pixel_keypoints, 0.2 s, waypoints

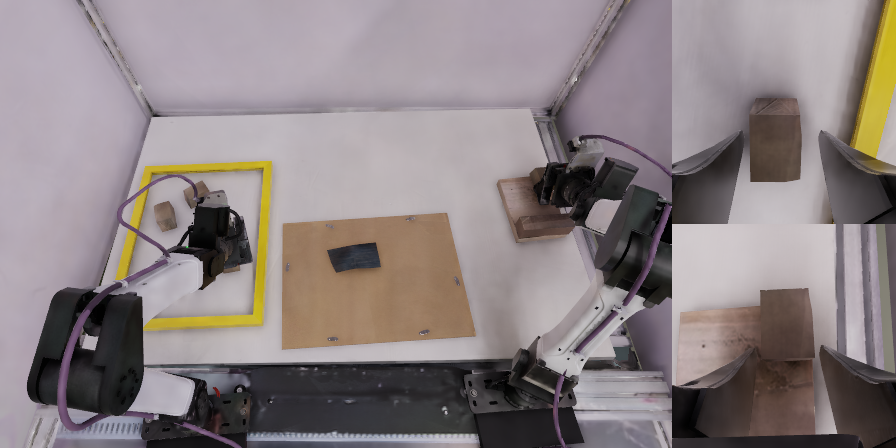R 514 -92 977, -5 -50 86, 100 -7 2, 53. L -242 67 921, -11 -15 98, 98 -19 8, 62. Camera 856, -3 -51 -86

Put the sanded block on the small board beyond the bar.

R733485513689453512721450514 L385568508411545508378555508
